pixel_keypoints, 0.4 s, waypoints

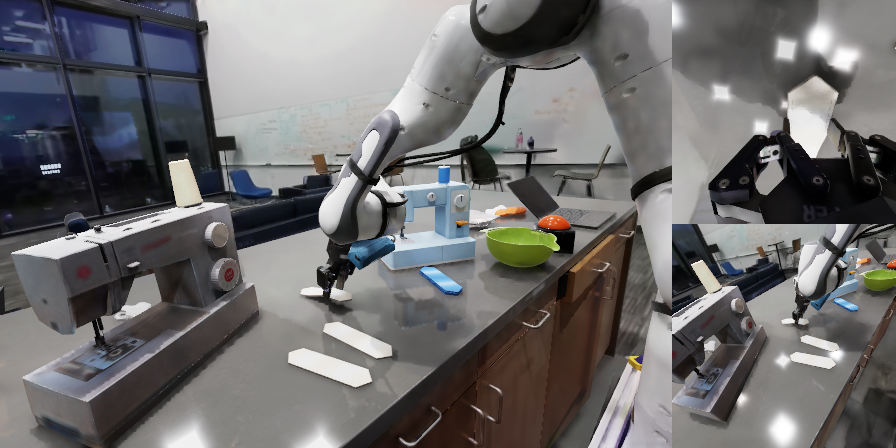R -7 173 854, -18 88 45, -65 24 -72, 49. Camera 414, -7 -97 -25

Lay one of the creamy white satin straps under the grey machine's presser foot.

R493475401486540390478546418
